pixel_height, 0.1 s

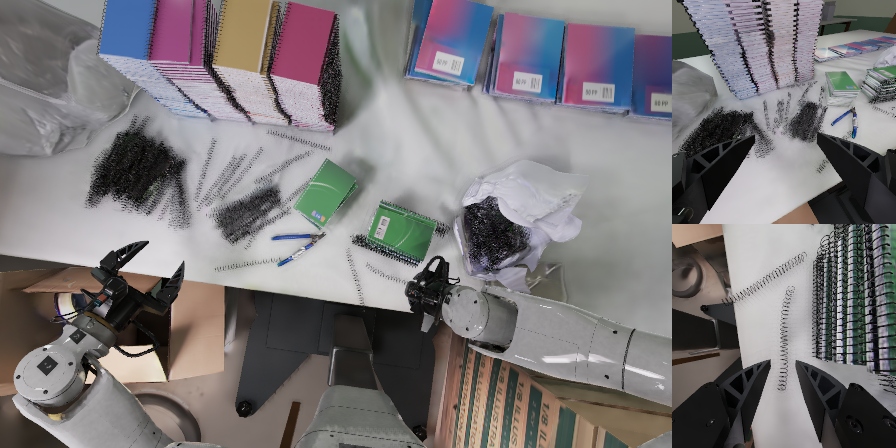R 177 892 -106, -29 95 10, 32 0 95, 32. L -349 770 -30, 38 59 71, 87 4 -49, 90. Camera 931, -1 100 4, 100 1 0

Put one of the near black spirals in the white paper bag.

R415288030500500500499
